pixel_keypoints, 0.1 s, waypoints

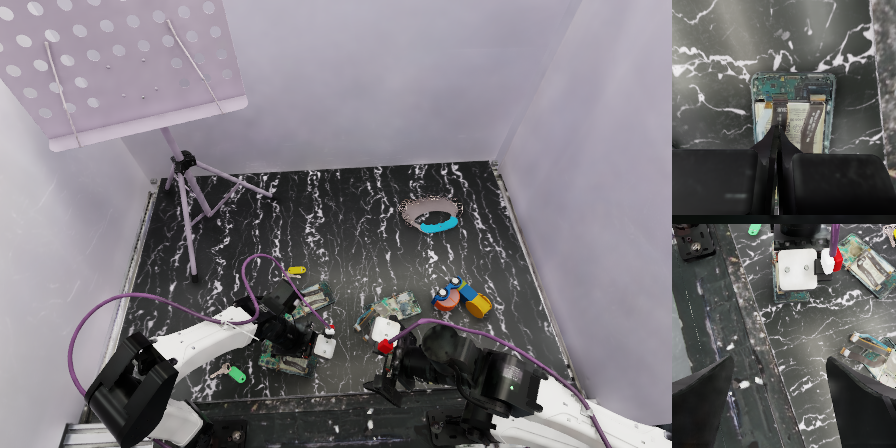R 70 269 741, -83 7 55, 30 -78 55, 78. L -87 309 934, 50 58 64, -25 80 -54, 0. Camera 974, -3 -56 -83

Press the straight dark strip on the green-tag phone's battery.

R597722501531746503542675498 L432655484464686489467674487
